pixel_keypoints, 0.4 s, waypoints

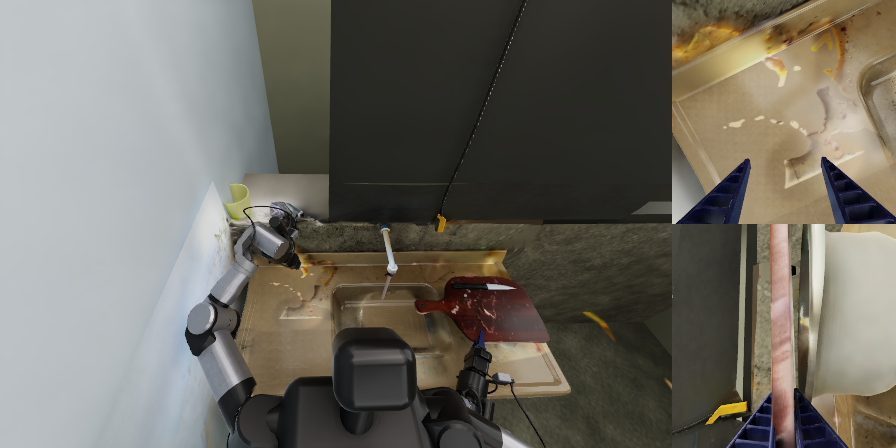R 530 403 974, 55 -61 57, -3 67 74, 15. L -182 162 1048, 11 38 92, 93 29 -24, 59. Camera 1216, 3 -68 -73

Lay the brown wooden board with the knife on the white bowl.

R636709501644665512642668500 L445549500464567499444555501
